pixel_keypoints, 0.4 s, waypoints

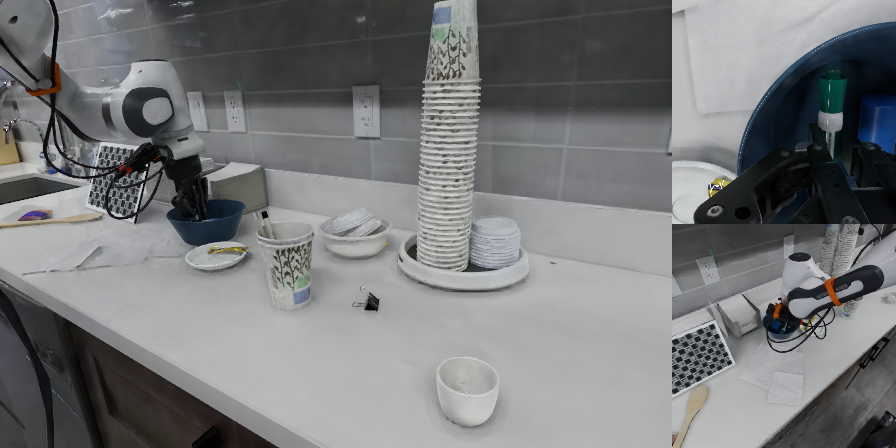R -308 -5 986, 13 88 45, 12 -46 88, 16. Camera 349, -5 -94 -33

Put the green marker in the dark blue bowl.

R352425507365501518368494502
